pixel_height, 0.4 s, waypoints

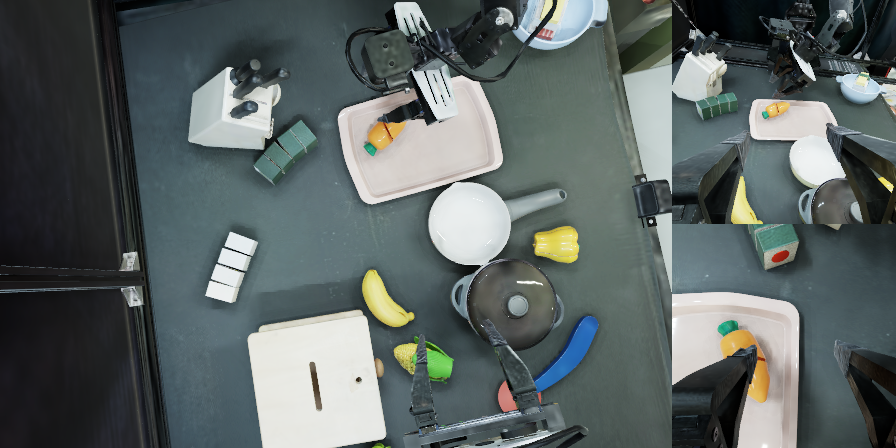R 54 714 251, -59 79 -16, -34 -7 94, 60. L 122 556 -62, -20 17 96, 96 -15 23, 60. Camera 776, 0 99 10, 100 0 0

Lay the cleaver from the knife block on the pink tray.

R378089067499500500500 L437321224499503507500
